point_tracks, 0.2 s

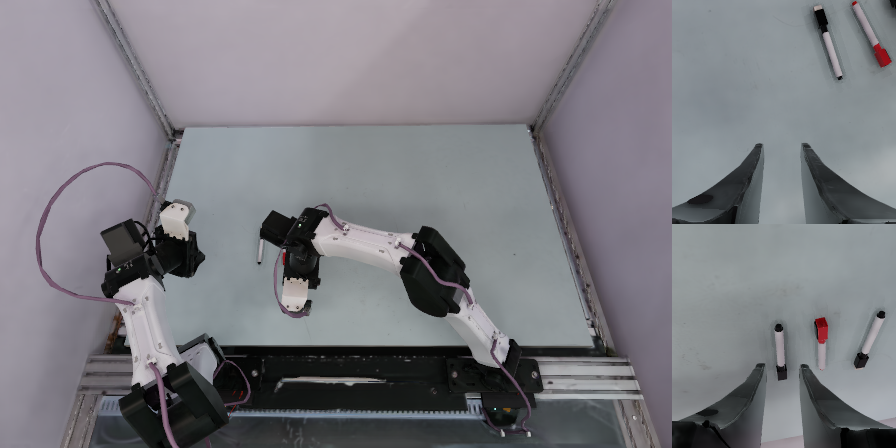R -85 97 987, -15 50 85, -99 -12 -11, 26. L -315 66 915, 28 -31 91, 94 26 -21, 25. Camera 974, -3 -51 -86
0: (305.3, 241.1, 0.884)
1: (310.3, 265.1, 0.989)
2: (291.4, 263.1, 0.984)
10: (159.0, 276.3, 0.807)
11: (204.1, 256.2, 0.911)
12: (186.6, 250.6, 0.920)

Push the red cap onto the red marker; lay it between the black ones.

0: (305.9, 234.9, 0.871)
1: (308.5, 258.1, 0.979)
2: (289.2, 255.3, 0.972)
10: (159.0, 276.3, 0.807)
11: (204.3, 256.3, 0.911)
12: (186.4, 250.6, 0.920)
